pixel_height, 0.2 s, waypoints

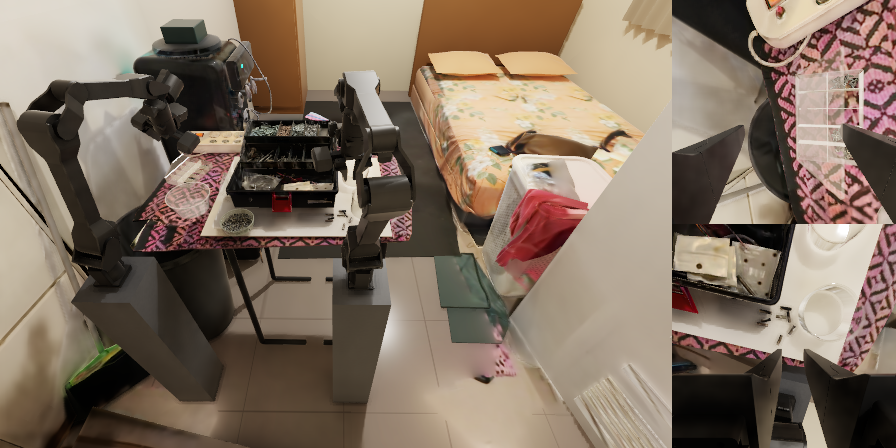R 37 475 650, -4 99 16, 97 0 24, 19. L -518 522 880, -25 88 40, 89 37 -26, 86. Camera 628, 0 70 71, 100 0 0

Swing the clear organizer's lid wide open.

R350179150499500500501 L169144108500499500501
